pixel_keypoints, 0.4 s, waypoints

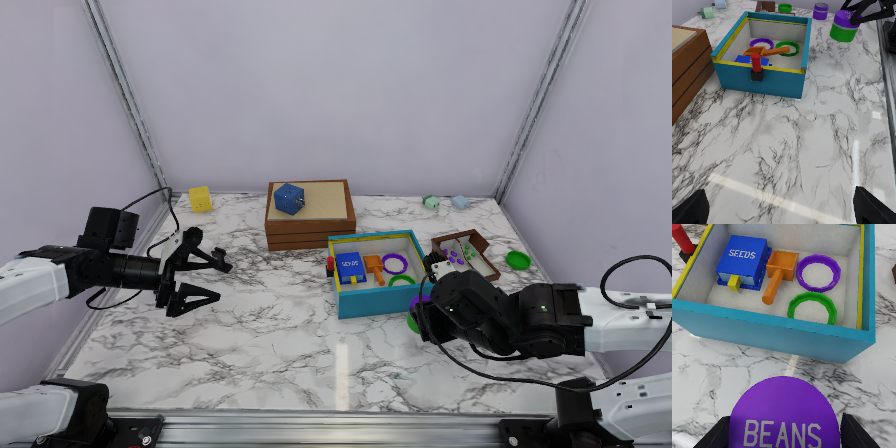R 178 164 621, -27 7 96, 94 -18 28, 61. L -237 106 618, 85 18 49, 31 59 -75, 89. Camera 658, 1 -76 -64

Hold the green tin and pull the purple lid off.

R628630449559625430586601451 L338577566397635515408564522
